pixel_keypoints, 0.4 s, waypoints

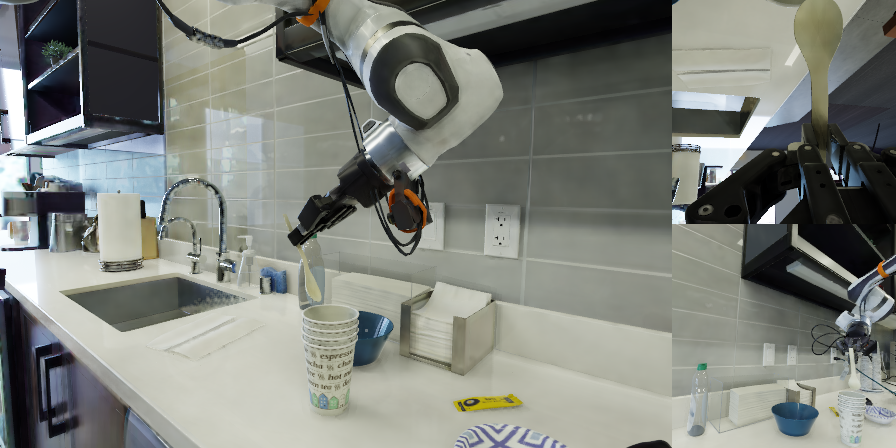R -56 19 594, -71 60 35, -41 4 -91, 11. Camera 341, 1 -100 -9

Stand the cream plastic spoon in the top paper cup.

R538450498481516496475518513
